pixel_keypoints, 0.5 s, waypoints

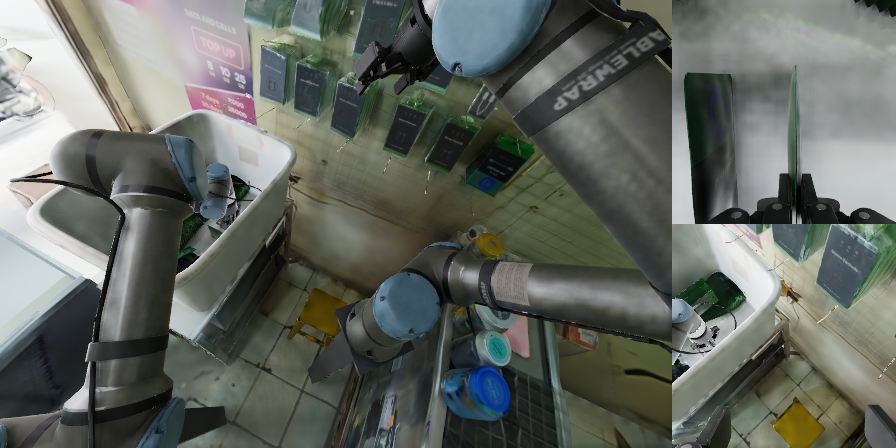R 85 -272 503, -36 13 92, 90 -21 38, 88. L -461 4 1092, -18 58 79, 41 -69 60, 9. Camera 663, 19 -58 -80

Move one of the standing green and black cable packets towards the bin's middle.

L393476500400497504394507496
